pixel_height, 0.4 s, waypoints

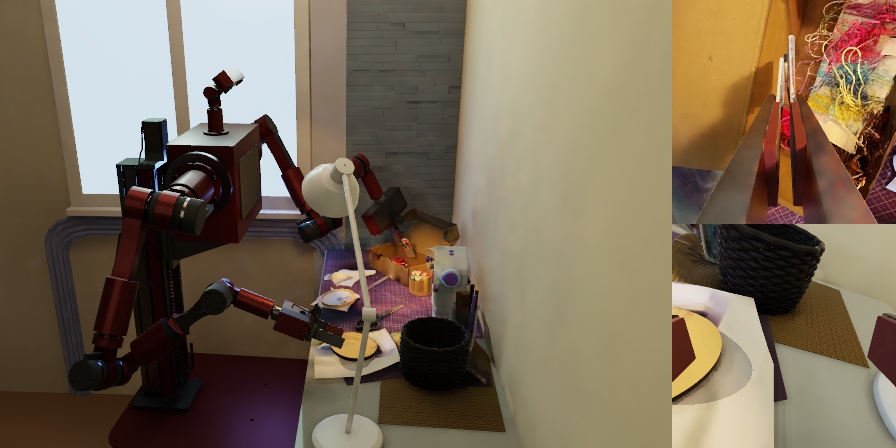R 4 748 1285, 93 35 -12, 0 -30 -95, 92. L 203 738 1889, 44 89 8, -59 36 -72, 5. Camera 852, 0 34 94, 100 0 0

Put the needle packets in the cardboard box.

L397243093502504495495
